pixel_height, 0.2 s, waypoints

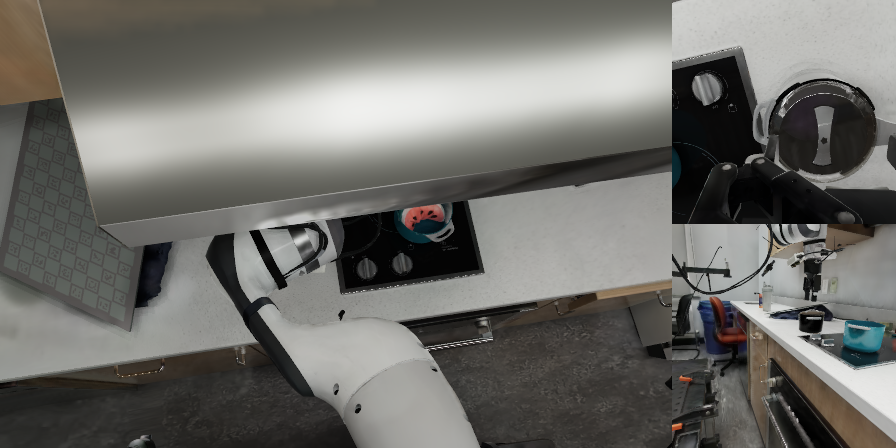R -89 950 286, 0 100 0, -100 0 5, 88. Camera 1084, 0 95 31, 100 1 0

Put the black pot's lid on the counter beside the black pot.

R292237127500500500500
